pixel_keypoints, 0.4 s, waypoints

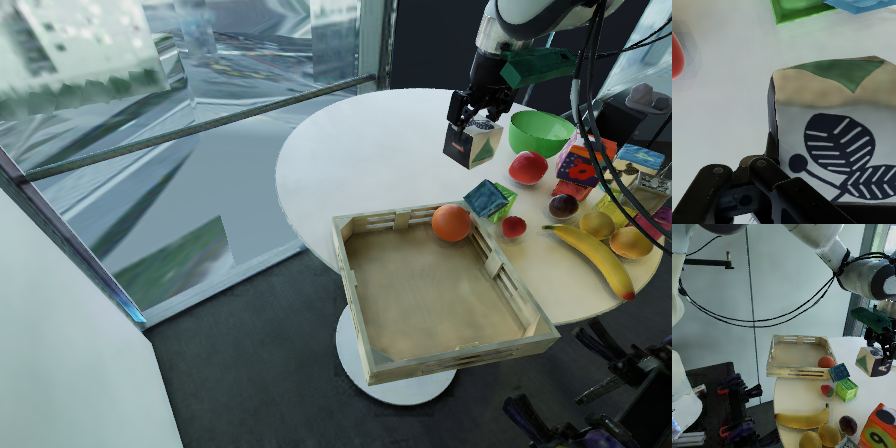R 283 -186 678, 1 70 72, -91 30 -28, 72. Camera 498, 0 -70 -72

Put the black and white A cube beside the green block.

R639328613631397591614406607
